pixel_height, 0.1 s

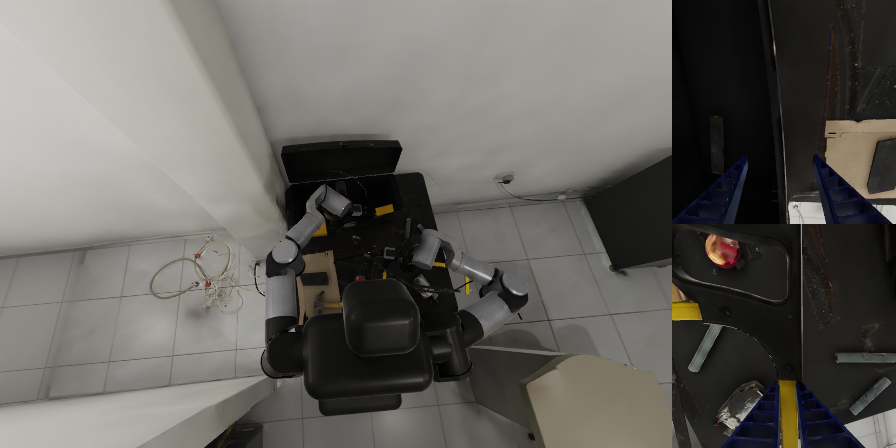R 256 1166 278, -16 98 10, 13 -8 99, 16. L -15 1173 453, 10 99 8, 12 7 -99, 58. Camera 1369, -2 94 35, 100 2 0

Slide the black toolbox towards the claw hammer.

R402260203500500500484 L338223187500500500501
